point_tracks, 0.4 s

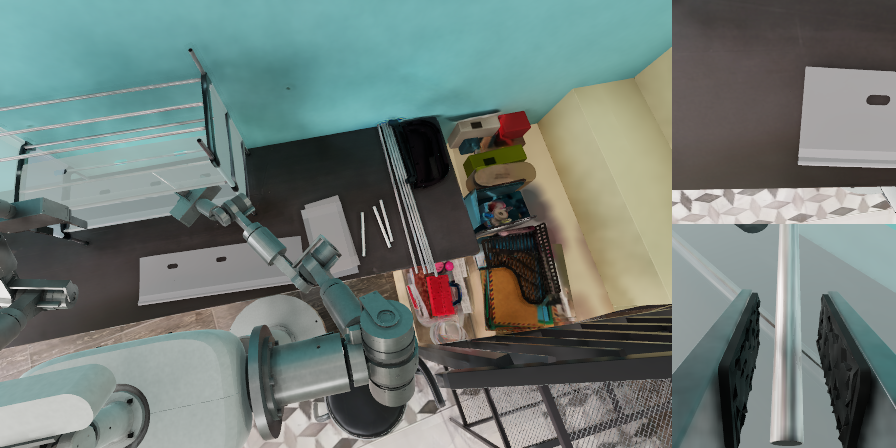R -557 -119 1187, -70 -31 64, 57 -79 23, 22. L -801 11 987, 3 24 97, 98 -20 2, 94. Camera 1260, 0 -27 -96
0: (194.3, 199.6, 1.110)
1: (176.1, 195.1, 1.183)
2: (183.9, 186.1, 1.192)
10: (28.8, 217.3, 0.870)
11: (85.2, 223.9, 0.988)
12: (46.9, 231.5, 0.986)

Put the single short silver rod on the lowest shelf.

0: (193.7, 198.8, 1.096)
1: (175.4, 194.2, 1.168)
2: (183.2, 185.3, 1.178)
10: (28.8, 217.2, 0.870)
11: (85.2, 223.9, 0.988)
12: (46.9, 231.5, 0.986)
